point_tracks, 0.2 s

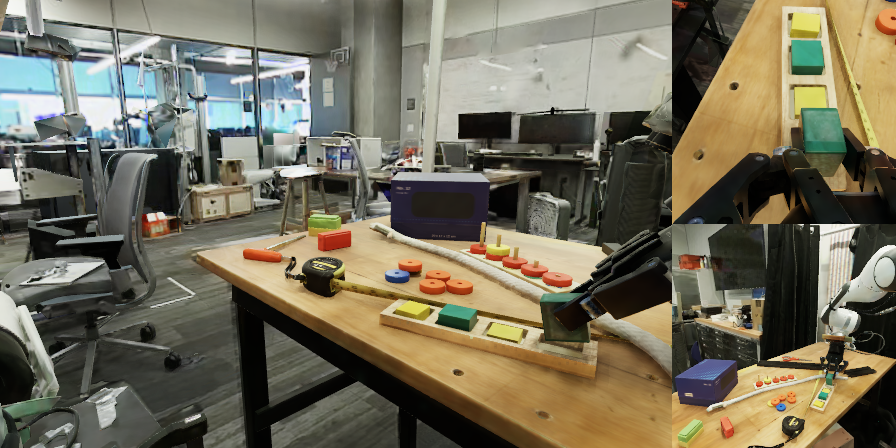R 224 80 404, -60 61 52, 53 -17 83, 27. Camera 220, -1 -98 -21
0: (705.7, 232.5, 0.342)
1: (570.7, 316.8, 0.384)
2: (574.3, 299.9, 0.424)

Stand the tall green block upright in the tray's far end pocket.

0: (697.8, 245.4, 0.345)
1: (567.5, 323.4, 0.399)
2: (569.3, 315.7, 0.416)
